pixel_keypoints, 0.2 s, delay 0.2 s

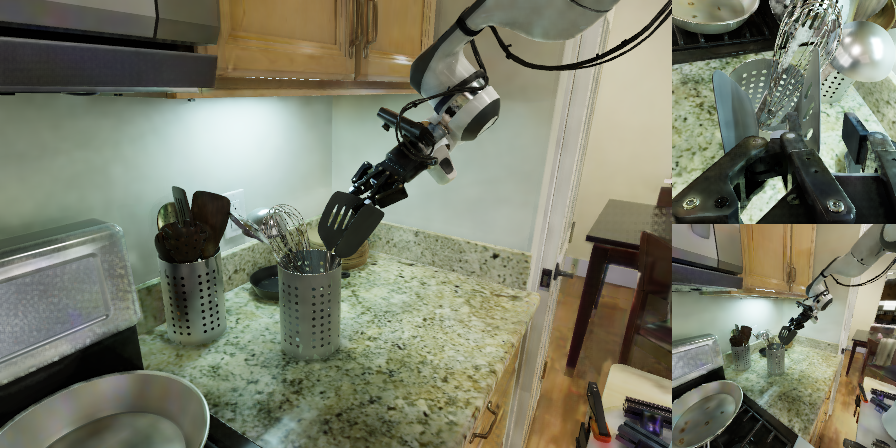R 33 -38 825, -77 62 -12, -48 -46 74, 37. Camera 493, 1 -95 -32

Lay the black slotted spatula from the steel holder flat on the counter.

R562419494523483498510466493
